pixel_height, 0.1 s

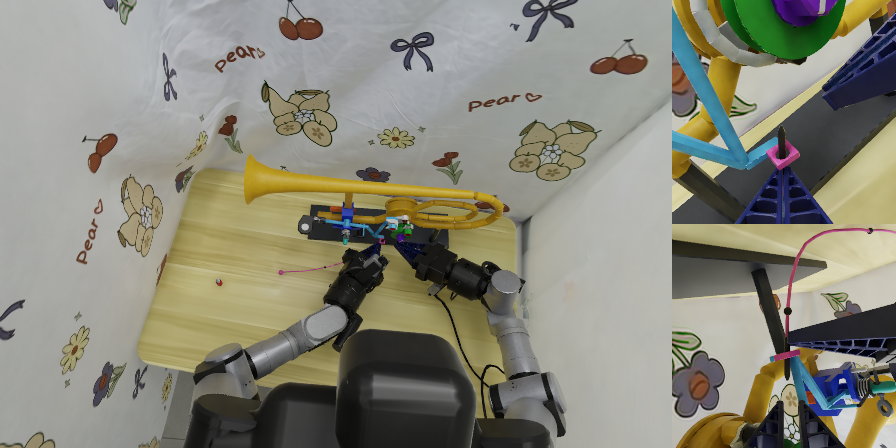R 182 1165 465, -79 31 53, -61 -27 -74, 11. L 132 1199 481, 51 21 83, 74 39 -55, 3. Camera 1292, 1 91 41, 100 -1 0

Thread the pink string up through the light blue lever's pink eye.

R395244123499500501499 L378245093500500500497
